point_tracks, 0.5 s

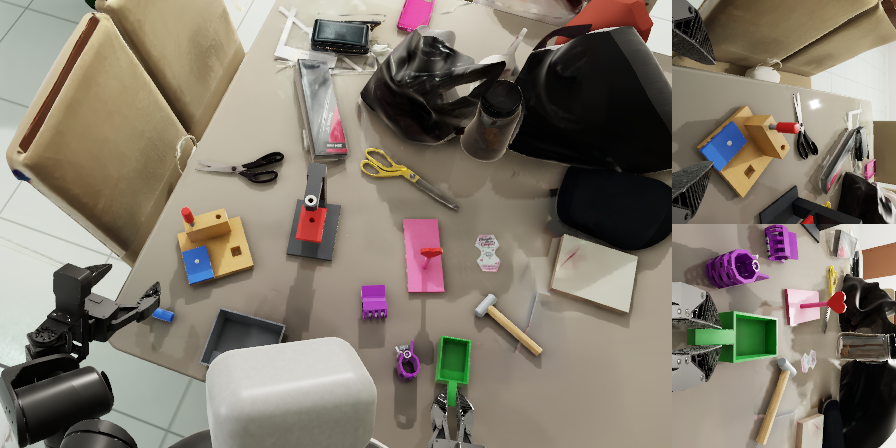R 220 325 1088, 14 -60 79, 99 16 -6, 16. L -375 91 1078, 25 -46 85, 94 32 -11, 92. Camera 1164, 1 -42 -91
0: (452.8, 452.6, 0.994)
1: (442.1, 393.1, 1.089)
2: (461.0, 396.4, 1.087)
10: (98.5, 309.5, 0.976)
11: (164.2, 282.2, 1.072)
12: (110.3, 262.4, 1.084)

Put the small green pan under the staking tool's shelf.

0: (453.1, 447.8, 0.967)
1: (445.2, 387.8, 1.061)
2: (456.0, 389.4, 1.060)
